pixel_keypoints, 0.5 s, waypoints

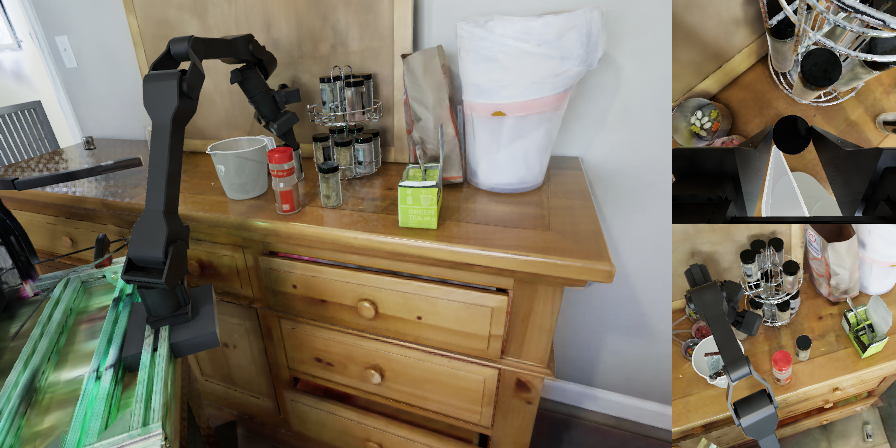R -114 -204 970, 47 69 55, 42 38 -83, 41. Camera 347, -9 -89 -46

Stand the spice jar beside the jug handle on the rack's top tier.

R432315509455373505462379512
